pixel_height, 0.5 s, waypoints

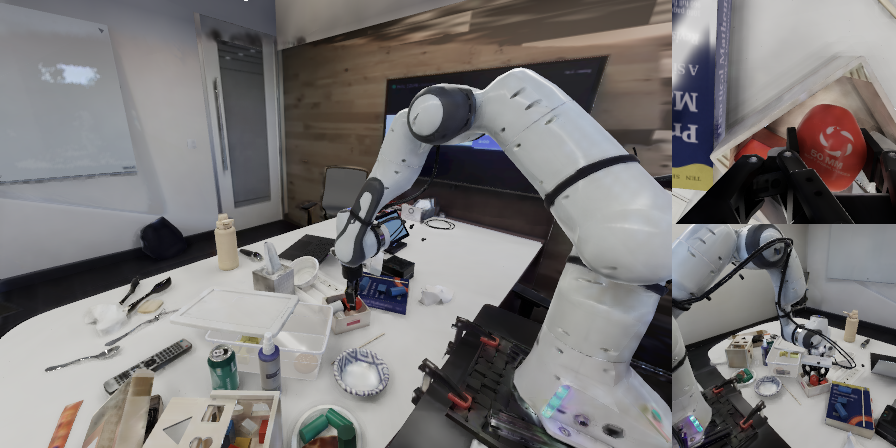R 82 586 801, 11 99 -1, -22 1 -97, 46. Camera 654, 1 34 94, 100 -3 0

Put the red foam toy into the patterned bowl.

R354300115503545509460
